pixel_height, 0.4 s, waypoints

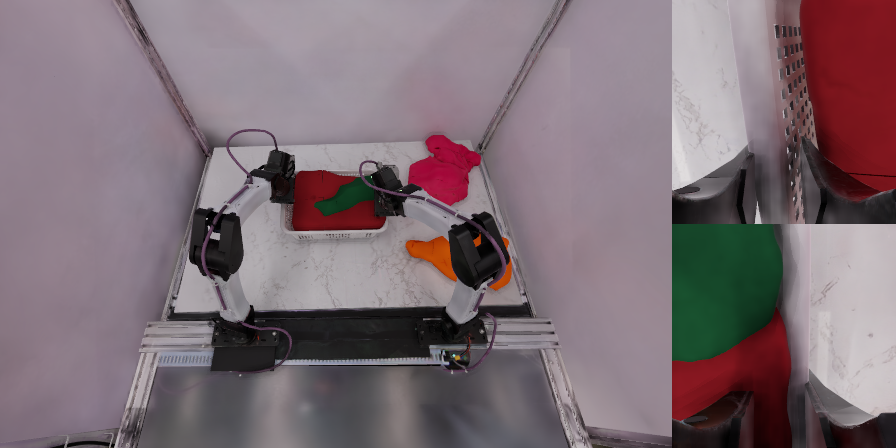R 134 884 552, -4 82 57, 100 2 4, 23. L -196 877 595, 2 86 50, 100 2 -9, 24. Camera 972, -2 87 49, 100 3 0

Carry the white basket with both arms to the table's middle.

R384210084505500499477 L289200088502496495476
